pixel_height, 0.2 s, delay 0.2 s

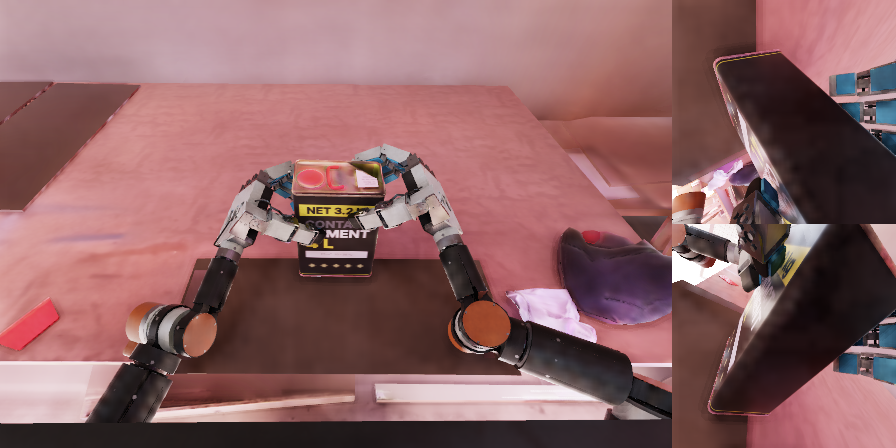R 47 414 438, -83 55 5, -16 -15 -97, 82, tips -98 -45 146, -132 -158 145, -97 -164 142, -62 -169 138. L -45 455 441, 80 59 8, -17 9 98, 82, tips -101 38 147, -123 153 144, -89 159 142, -53 159 135. Base. Head 0 47. Camera 642, 0 73 68, 100 -1 0

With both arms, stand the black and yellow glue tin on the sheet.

R361212229500502500452t500499500i500500500m500500500r500500500 L311225188499501500452t500500500i500500500m500500500r500500500 B500500500 E500499
